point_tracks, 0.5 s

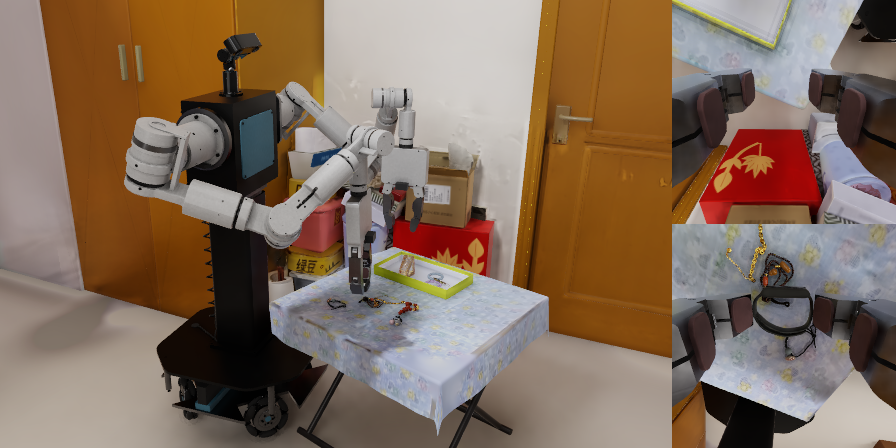R 74 181 1860, 4 94 34, -29 34 -90, 59. L 231 8 2198, 0 94 34, -93 -13 34, 71. Camera 873, 0 -94 -34
0: (360.2, 247.7, 1.819)
1: (364.6, 279.7, 1.895)
2: (357.7, 291.1, 1.825)
10: (403.3, 193.6, 2.157)
11: (389.5, 224.8, 2.214)
12: (414.7, 228.1, 2.183)

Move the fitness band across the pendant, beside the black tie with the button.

0: (344.1, 243.9, 1.912)
1: (344.8, 274.6, 1.989)
2: (343.5, 285.3, 1.916)
10: (403.7, 193.4, 2.154)
11: (390.0, 224.8, 2.211)
12: (415.1, 228.0, 2.180)
